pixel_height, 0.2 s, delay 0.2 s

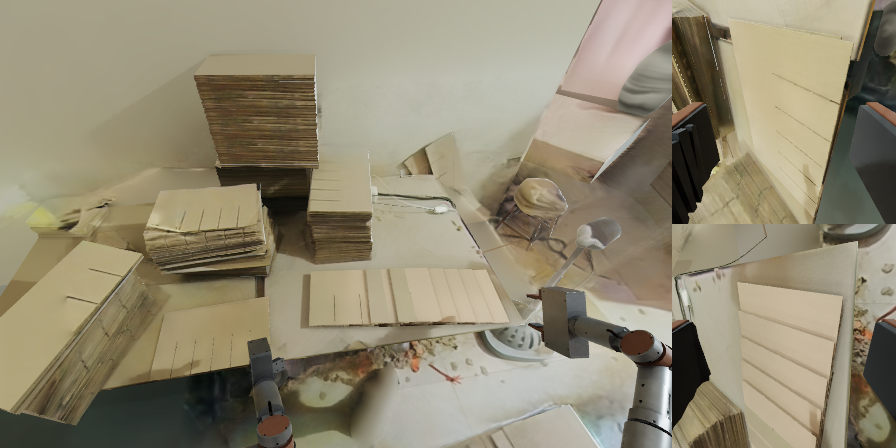R 529 754 440, -2 74 67, 3 67 -74, 68. L -190 796 330, -32 65 68, 11 74 -66, 57. Base. Camera 897, 0 70 71, 100 0 0

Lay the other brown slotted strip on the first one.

R535311143500500500500 L253356153500500501515 B500500500
